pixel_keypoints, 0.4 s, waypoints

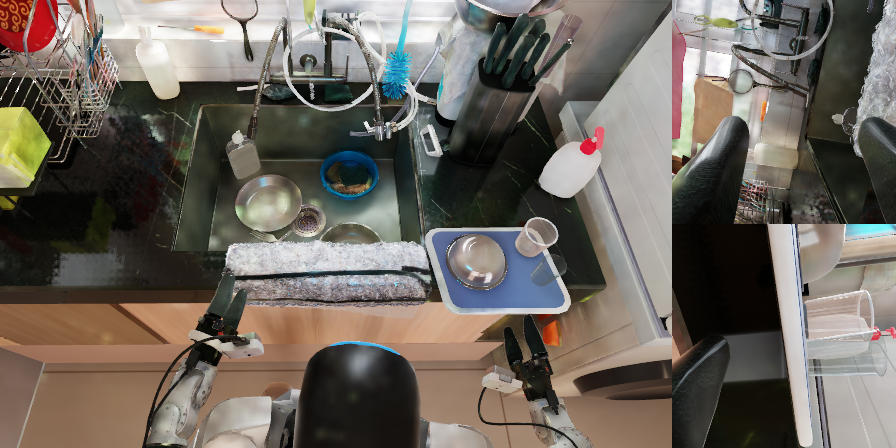R 352 206 831, -14 -86 49, 8 -50 -86, 78. L -180 113 767, 32 -83 45, 13 51 85, 51. Camera 836, 2 -49 -87

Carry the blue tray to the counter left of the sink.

R708743518674660516694638517 L361707486396618488388599491
